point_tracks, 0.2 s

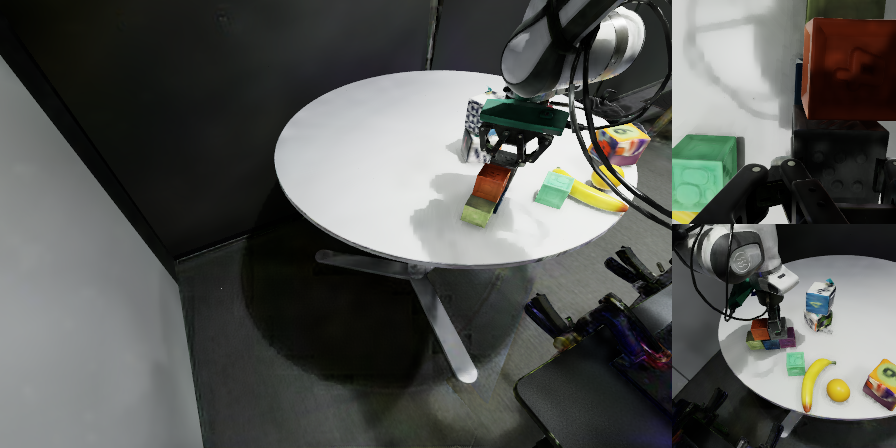R 373 -126 724, 8 70 71, -83 -35 44, 45. Camera 542, -8 -70 -71
0: (520.2, 117.1, 0.639)
1: (518.8, 171.4, 0.709)
2: (488.0, 163.6, 0.738)

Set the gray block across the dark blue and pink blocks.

0: (518.9, 115.4, 0.635)
1: (507.9, 167.6, 0.714)
2: (496.0, 164.4, 0.726)
